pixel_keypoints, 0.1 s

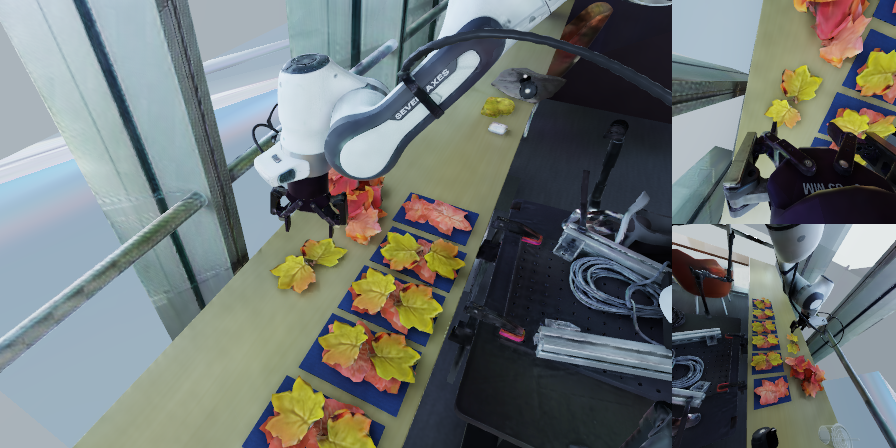R -53 17 801, -2 72 70, 98 15 -12, 86. Camera 682, 0 -73 -68

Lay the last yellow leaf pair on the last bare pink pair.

R467444488446511486495522484
